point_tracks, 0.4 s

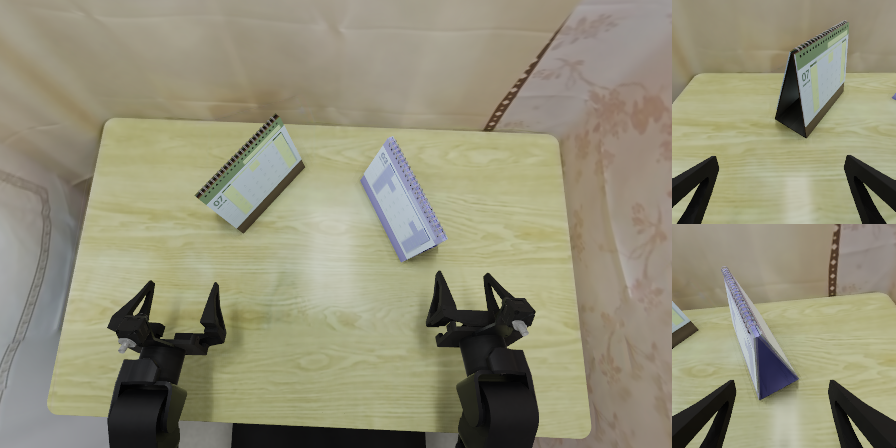R 193 85 502, -2 -79 61, 99 6 10, 74. L -240 103 521, 2 -83 56, 100 3 0, 99. Camera 671, 0 -22 -98
0: (487.5, 364.0, 0.428)
1: (434.2, 279.2, 0.497)
2: (493.6, 281.7, 0.506)
10: (158.0, 372.5, 0.455)
11: (220.5, 290.9, 0.522)
12: (144.5, 288.8, 0.521)

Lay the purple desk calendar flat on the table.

0: (476.5, 306.4, 0.365)
1: (408.5, 233.9, 0.453)
2: (475.0, 235.5, 0.463)
10: (156.3, 371.9, 0.454)
11: (219.0, 290.2, 0.521)
12: (142.9, 288.1, 0.521)
